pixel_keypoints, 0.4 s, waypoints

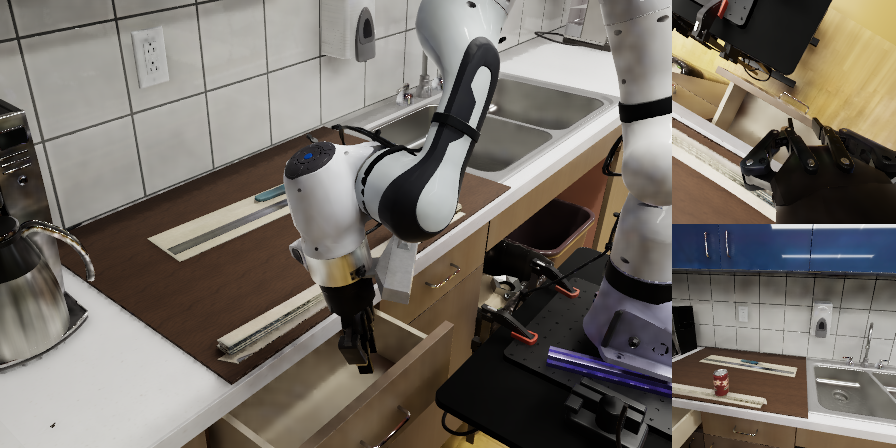R 47 201 978, 24 83 51, -17 55 -81, 39. Camera 881, 0 -87 -50

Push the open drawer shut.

R539654469562722470552770467
